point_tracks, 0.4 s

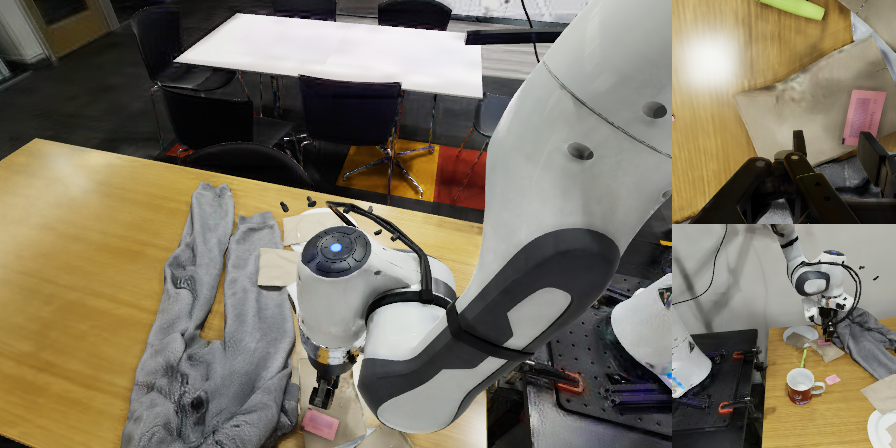R -7 265 600, -1 70 71, -29 68 -67, 44. Camera 696, 1 -69 -72
0: (332.3, 349.8, 0.514)
1: (337.3, 363.8, 0.621)
2: (325.9, 401.5, 0.578)

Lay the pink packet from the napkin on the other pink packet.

0: (319.6, 365.9, 0.493)
1: (328.8, 377.1, 0.601)
2: (314.1, 416.1, 0.559)
